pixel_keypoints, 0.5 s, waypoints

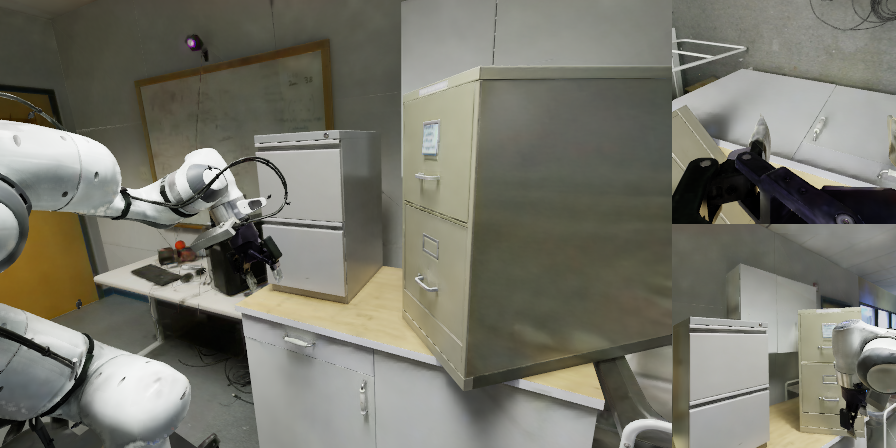R -164 164 808, 42 89 15, -81 30 50, 91. Camera 633, -5 -97 -24

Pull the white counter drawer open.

R432573726474589744452626700
